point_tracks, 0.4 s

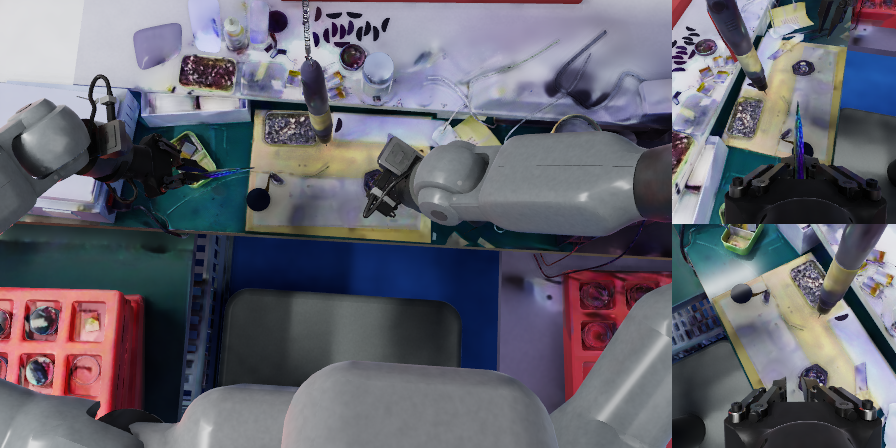R 59 -56 1227, -29 -1 96, 51 -85 15, 19. L -207 -77 1189, 57 7 82, 16 97 -19, 11. Camera 1328, 0 -19 -98
0: (400.4, 186.0, 1.112)
1: (366.4, 199.3, 1.224)
2: (378.7, 178.8, 1.230)
10: (144.6, 164.1, 1.090)
11: (205.1, 183.9, 1.186)
12: (202.7, 165.2, 1.192)

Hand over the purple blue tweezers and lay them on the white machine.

0: (458.8, 194.2, 1.167)
1: (424.2, 196.2, 1.282)
2: (443.2, 182.9, 1.286)
10: (67.8, 137.8, 1.087)
11: (134.1, 149.4, 1.185)
12: (130.8, 137.7, 1.189)
